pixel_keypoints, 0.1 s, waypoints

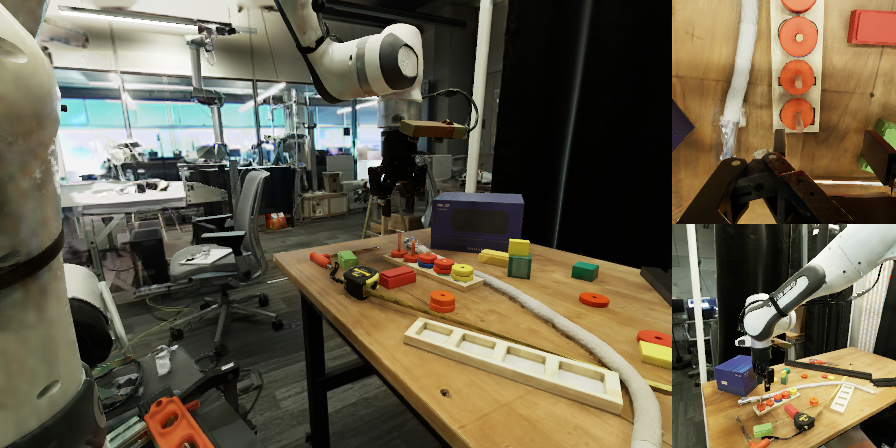R 131 -27 697, 3 98 20, -85 13 -50, 56. Camera 246, -3 -98 -22

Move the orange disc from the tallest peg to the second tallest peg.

R563401518577482522548489519
